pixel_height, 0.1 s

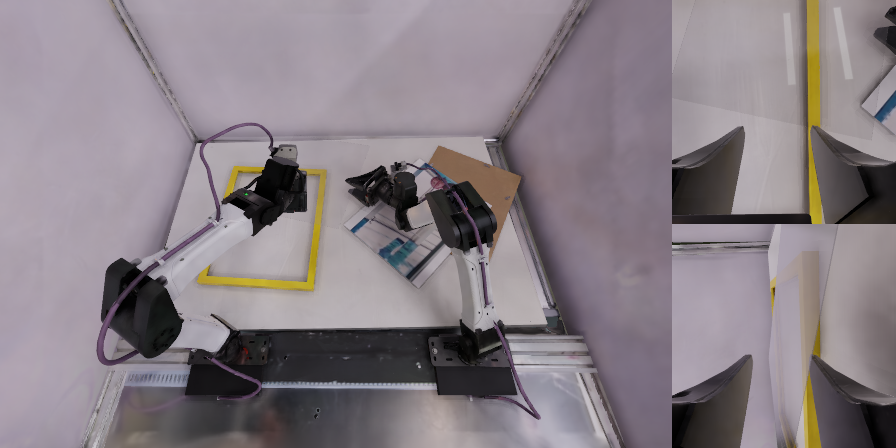R 32 788 610, -71 17 68, 18 98 -6, 47. L -138 669 480, 5 64 77, 100 0 -7, 56. Camera 856, -2 86 51, 100 3 0

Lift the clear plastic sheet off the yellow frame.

R354187067500499502499 L291198187
